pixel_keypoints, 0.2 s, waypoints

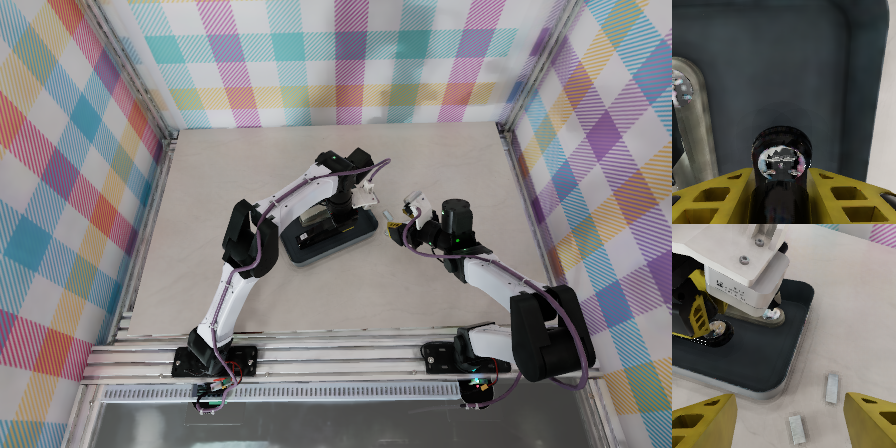R 163 -14 961, -63 -34 70, 72 -60 35, 54. L 18 -12 1018, 7 44 90, 40 81 -43, 27. Camera 951, -1 -50 -87

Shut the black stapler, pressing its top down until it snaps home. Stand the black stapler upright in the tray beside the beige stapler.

R600517500552506498573479501 L507465524510507520504492516
